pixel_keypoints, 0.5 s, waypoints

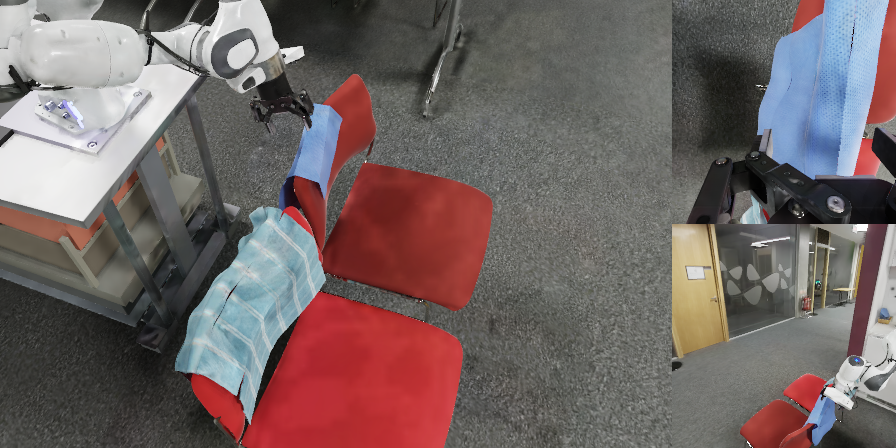R -107 -225 1311, 27 67 69, 95 -6 -32, 88. Camera 1705, 0 -60 -80

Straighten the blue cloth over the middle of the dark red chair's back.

R416315523432380518464357499
